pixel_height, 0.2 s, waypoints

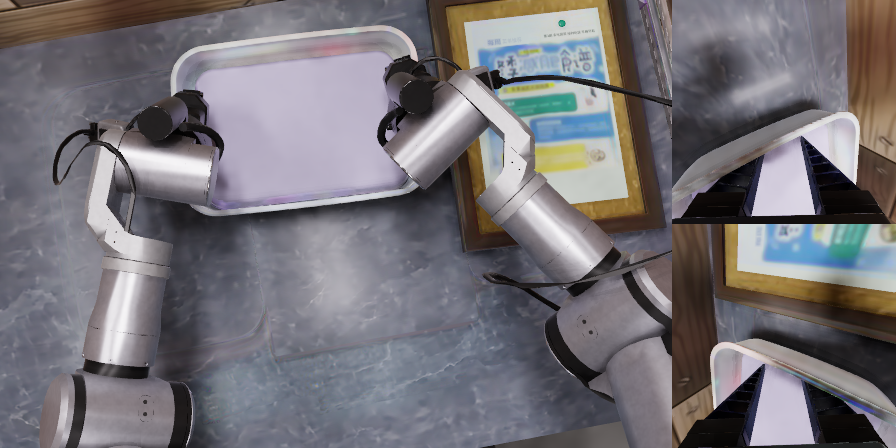R 93 965 293, -2 91 42, 32 41 -86, 51. L -202 965 252, -8 91 41, 10 -40 91, 50. Camera 1011, 0 99 11, 100 0 0

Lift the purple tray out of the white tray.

R393100053500499503499 L204124053501501498499
